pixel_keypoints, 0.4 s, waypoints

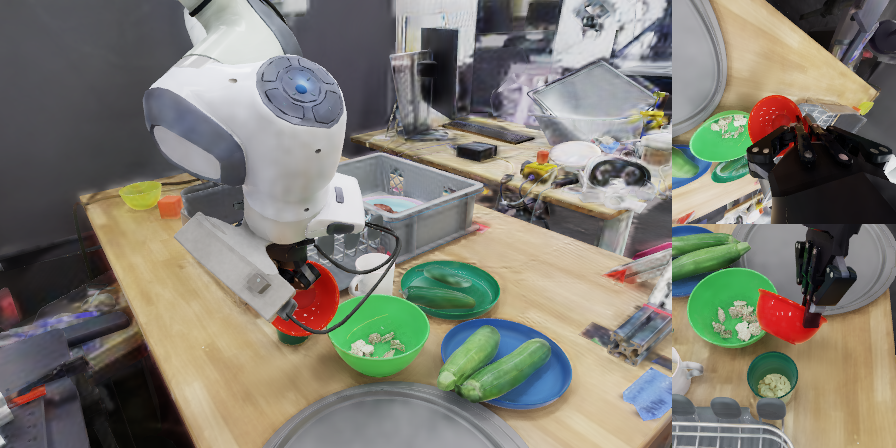R -91 75 623, -18 54 82, -77 -60 22, 6. Camera 493, -5 -91 -42

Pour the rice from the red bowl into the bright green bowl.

R377493546385602488376592492
